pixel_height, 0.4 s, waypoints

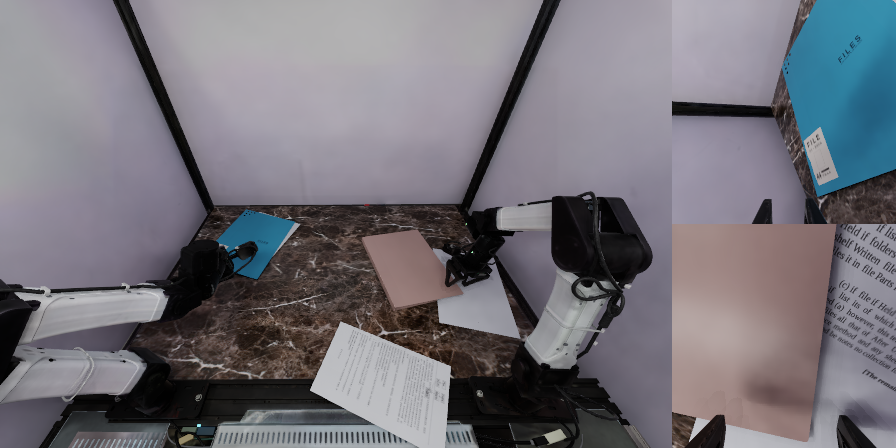R 374 645 468, -25 96 -8, 94 26 22, 64. L -337 528 497, -18 35 92, 29 91 -29, 18. Camera 675, 0 65 76, 100 1 0

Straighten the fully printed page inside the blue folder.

R457283030500500500499 L220256137489499505501
